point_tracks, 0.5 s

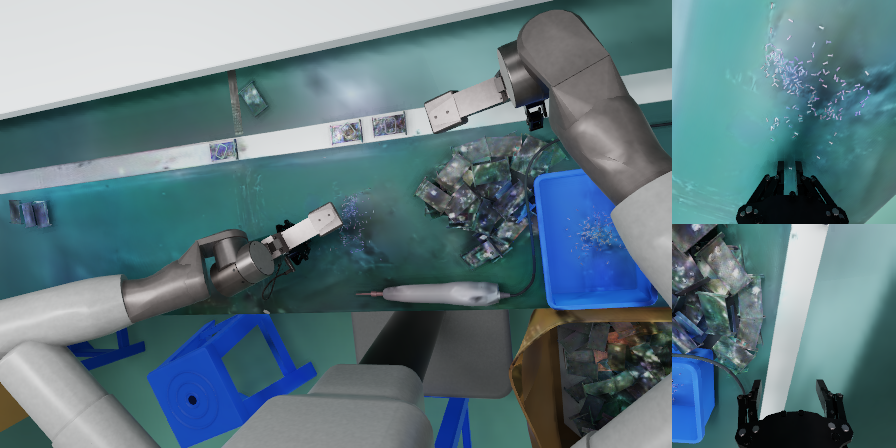R 298 -201 723, 32 -12 94, -27 -96 -3, 70. L -68 29 968, 33 -12 94, 49 87 -5, 14. Camera 895, -32 11 -94
0: (532.6, 82.8, 0.610)
1: (533.8, 123.6, 0.724)
2: (518.8, 67.8, 0.721)
10: (278.1, 247.9, 0.855)
11: (307.4, 245.1, 0.967)
12: (299.7, 231.0, 0.968)

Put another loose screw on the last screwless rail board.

0: (532.4, 82.9, 0.610)
1: (533.8, 123.7, 0.724)
2: (518.7, 67.8, 0.721)
10: (278.2, 248.1, 0.858)
11: (305.6, 242.7, 0.970)
12: (301.0, 234.3, 0.971)
